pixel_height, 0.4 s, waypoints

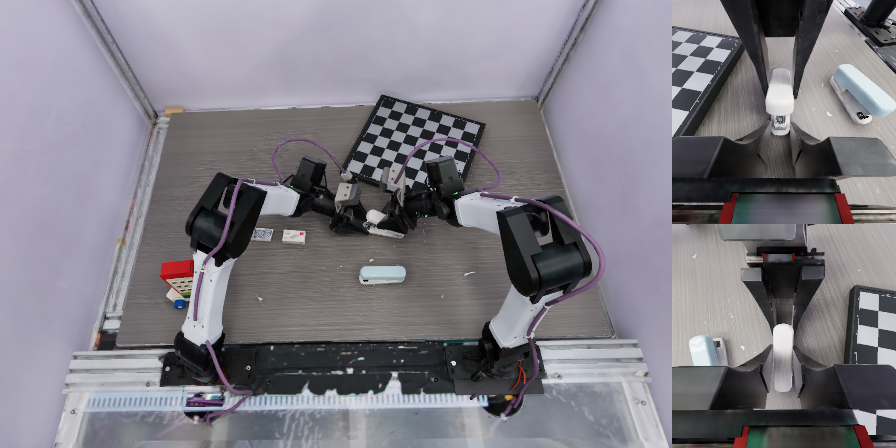R 75 889 504, -86 47 17, 21 3 98, 29. L 40 929 512, 94 27 -23, -23 0 -97, 29. Camera 948, -4 87 48, 100 4 0

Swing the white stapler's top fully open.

R402215092505498516495 L366225016499499502486
